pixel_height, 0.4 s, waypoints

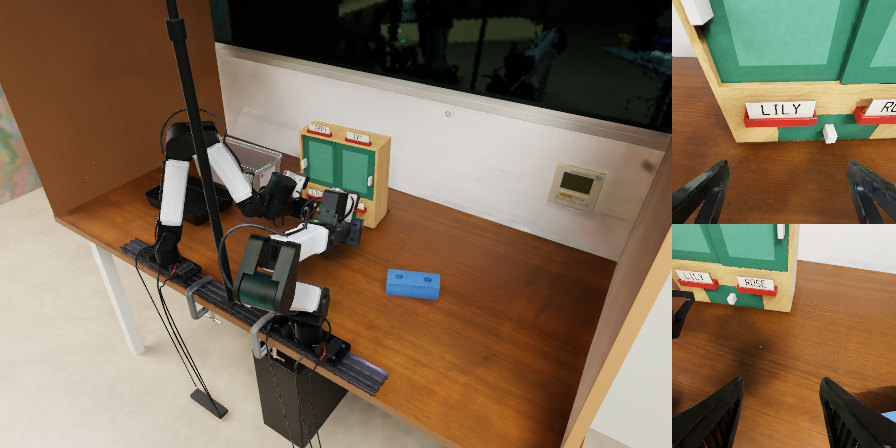R 30 740 1045, 29 50 82, 94 -1 -33, 56. L -99 797 1268, 47 35 81, 87 0 -50, 81. Camera 901, 0 57 82, 100 1 0

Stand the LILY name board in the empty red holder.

R349227161501500499501 L302200110502496500499
